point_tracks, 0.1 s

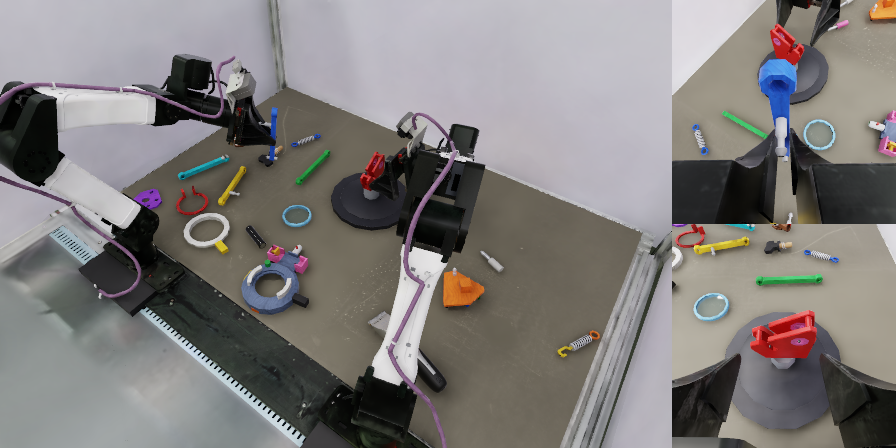R 111 -116 1019, -78 -24 58, 59 -60 55, 85. L -142 -189 968, 95 18 24, -1 82 -58, 11. Camera 776, -1 -68 -73
0: (432.1, 183.3, 0.950)
1: (372.2, 186.0, 0.990)
2: (396.4, 161.5, 1.047)
10: (214.5, 123.8, 0.939)
11: (270.0, 142.0, 0.959)
12: (271.4, 131.9, 0.977)

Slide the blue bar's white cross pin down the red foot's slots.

0: (424.8, 182.6, 0.960)
1: (365.9, 185.5, 1.001)
2: (390.5, 161.4, 1.059)
10: (214.5, 123.8, 0.939)
11: (270.2, 140.1, 0.962)
12: (271.2, 133.7, 0.973)
